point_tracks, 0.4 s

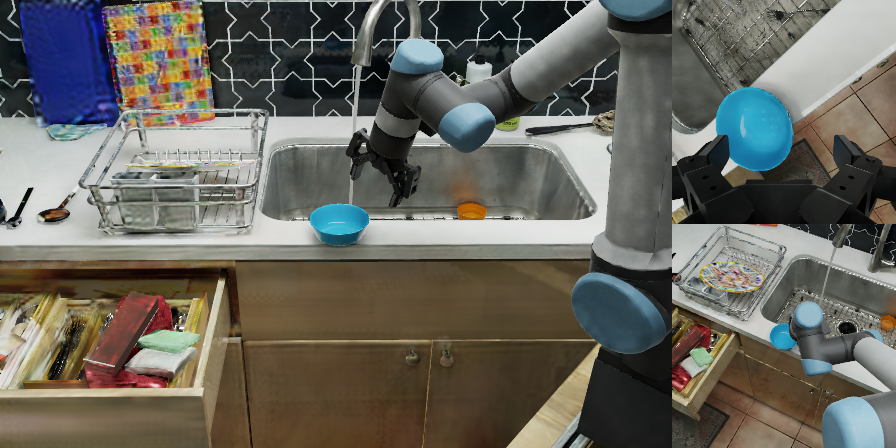R 71 -64 1275, -20 68 70, 74 58 -35, 85. Camera 731, 0 -85 -52
0: (391.2, 139.7, 1.190)
1: (353.3, 174.0, 1.293)
2: (396.4, 205.7, 1.256)

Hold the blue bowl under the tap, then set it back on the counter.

0: (380.1, 166.8, 1.200)
1: (344.5, 194.8, 1.308)
2: (380.3, 231.9, 1.265)
